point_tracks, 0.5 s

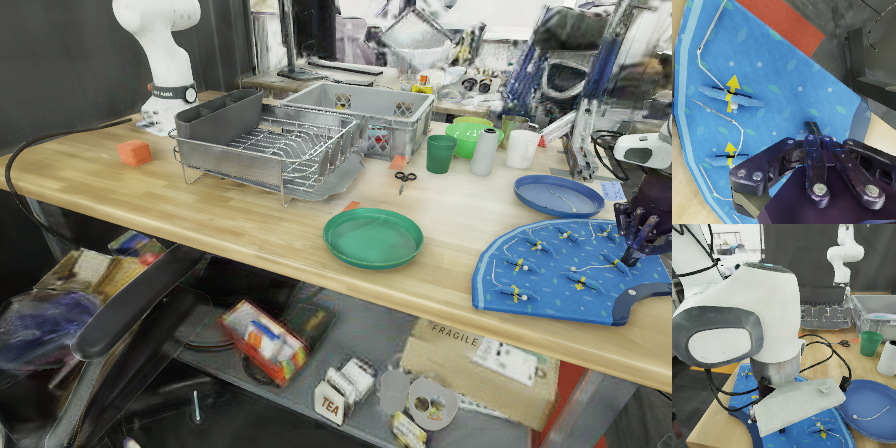R 503 60 647, -2 84 54, 17 54 -83, 1. Camera 414, 2 -84 -54
0: (664.6, 197.5, 0.582)
1: (625.4, 255.5, 0.655)
2: (635.3, 262.9, 0.638)

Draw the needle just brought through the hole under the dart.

0: (675.0, 195.2, 0.587)
1: (634.9, 253.1, 0.660)
2: (645.6, 260.2, 0.644)
